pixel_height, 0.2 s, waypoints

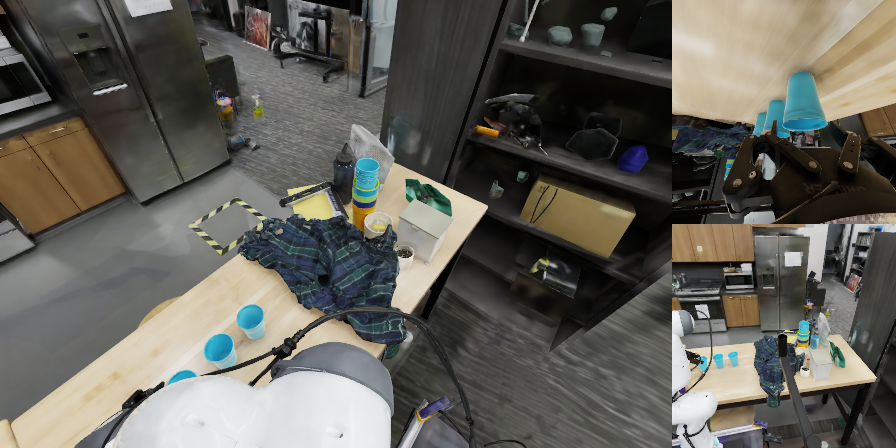R -355 806 222, 8 71 70, -99 0 11, 88. Camera 904, 1 73 68, 100 -1 0

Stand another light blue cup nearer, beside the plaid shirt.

R178380139500500500501
